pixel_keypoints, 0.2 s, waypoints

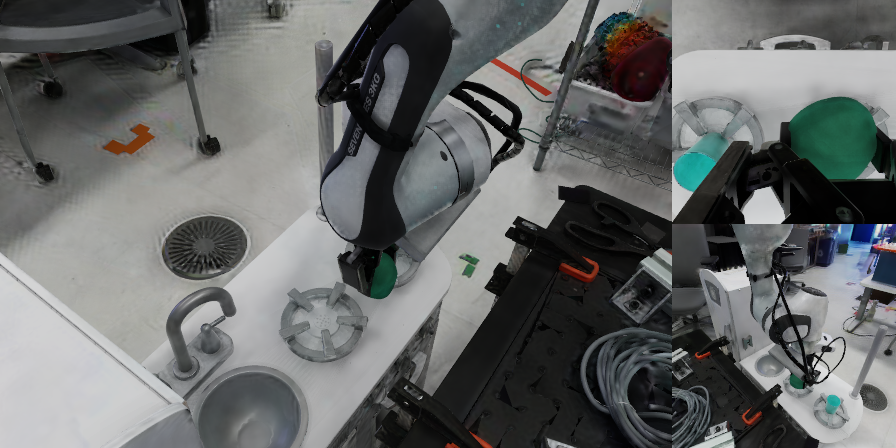R 58 73 855, 3 70 71, -59 59 -56, 57. Camera 813, 0 -67 -74

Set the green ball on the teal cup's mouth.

R551421553559503532546526559
